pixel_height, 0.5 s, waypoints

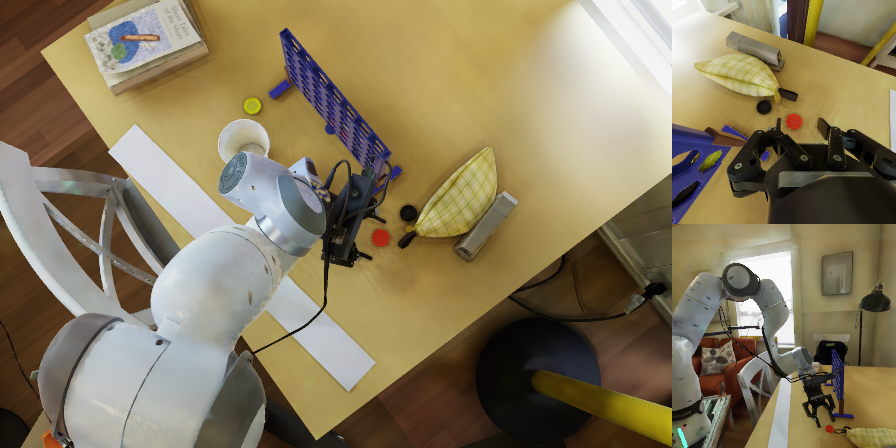R 66 1242 118, 65 73 -22, -35 4 -93, 66. Camera 1266, 0 99 12, 100 0 0

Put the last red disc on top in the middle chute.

R378238012494495497499
